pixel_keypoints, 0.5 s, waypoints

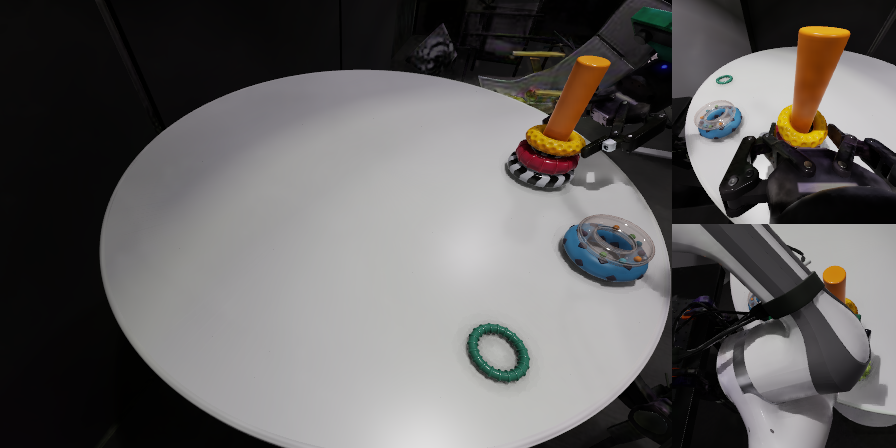R 373 -141 535, -84 50 23, -22 -69 69, 88. Camera 359, -1 -69 -72

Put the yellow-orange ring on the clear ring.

R794312493740401500697350500
